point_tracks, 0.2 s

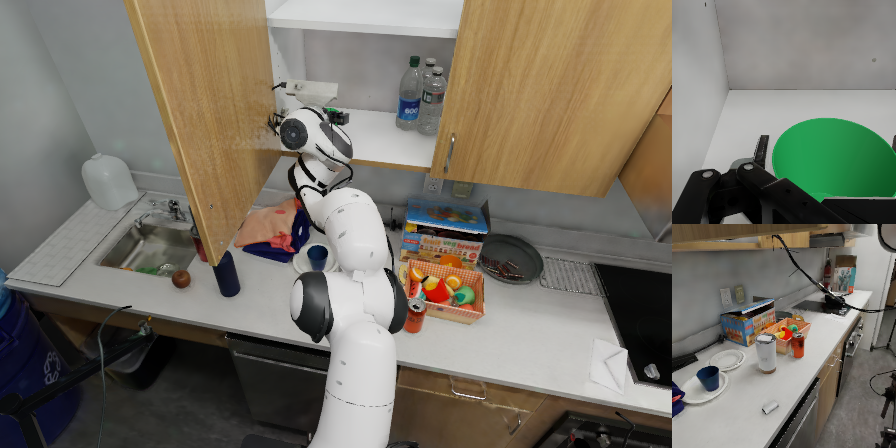R -25 -332 1163, 20 -40 90, 98 15 -15, 86. Camera 1122, 0 -74 -67
0: (317.8, 119.3, 1.055)
1: (310.4, 111.4, 1.171)
2: (344.9, 115.0, 1.155)

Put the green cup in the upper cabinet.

0: (317.6, 118.5, 1.052)
1: (309.9, 111.0, 1.169)
2: (345.3, 114.5, 1.152)
